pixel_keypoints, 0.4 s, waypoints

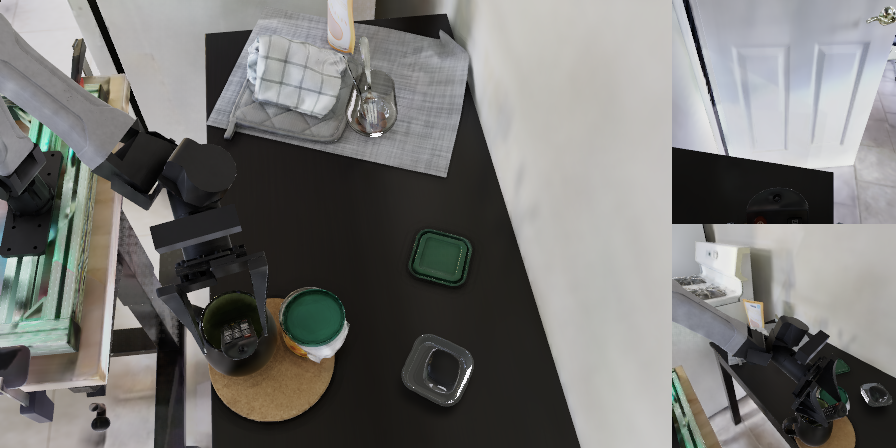R -126 137 757, 30 93 -20, -95 27 -15, 73. Camera 880, 0 -51 -86

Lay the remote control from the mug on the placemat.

R376543506440660511367697507
